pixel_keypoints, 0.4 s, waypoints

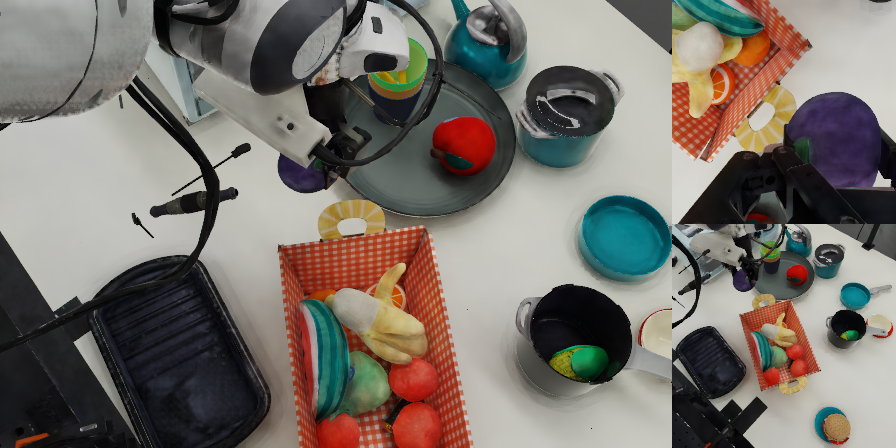R -30 -65 909, -5 56 83, -77 -55 33, 56. Camera 960, 0 -45 -89

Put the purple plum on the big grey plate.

R565271623570383619544367601
